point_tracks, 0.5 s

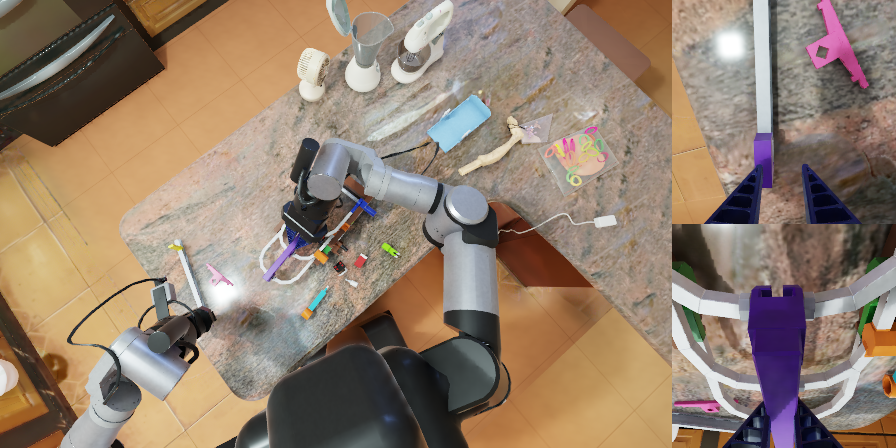R -107 52 883, -32 53 79, 78 62 -10, 16. L -335 227 846, -9 -5 99, 91 -40 7, 28. Camera 960, 0 -17 -99
0: (306.0, 218.7, 0.789)
1: (289.1, 239.7, 0.885)
2: (299.7, 248.4, 0.881)
10: (183.1, 333.9, 0.727)
11: (209.2, 312.1, 0.848)
12: (190.9, 320.2, 0.844)

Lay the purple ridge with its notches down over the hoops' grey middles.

0: (306.5, 219.0, 0.797)
1: (292.1, 241.7, 0.893)
2: (298.0, 246.5, 0.890)
10: (183.2, 333.8, 0.727)
11: (209.2, 312.0, 0.848)
12: (190.9, 320.2, 0.844)
